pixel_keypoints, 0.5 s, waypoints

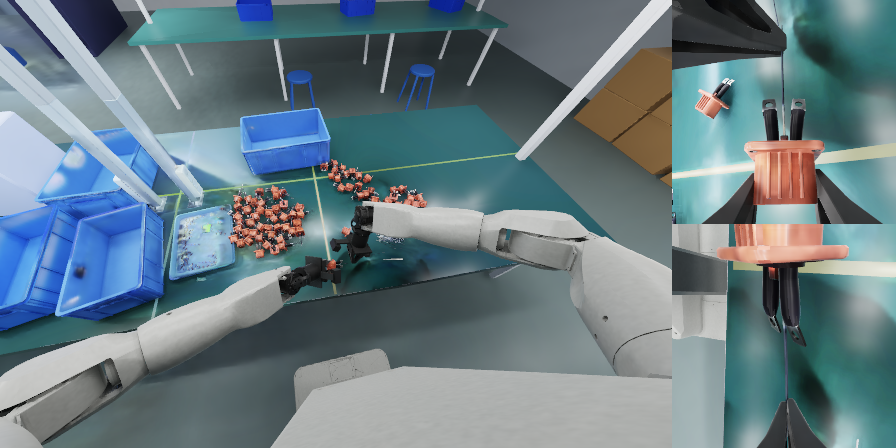R 70 142 824, -15 81 56, -26 -58 77, 1. L -30 156 796, 53 -6 85, 1 100 7, 32. Base. Head -12 57. Camera 852, 2 -55 -84

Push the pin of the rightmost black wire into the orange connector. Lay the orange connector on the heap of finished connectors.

R522519494516556499515553489 L472575498492566497492558500 B500500500
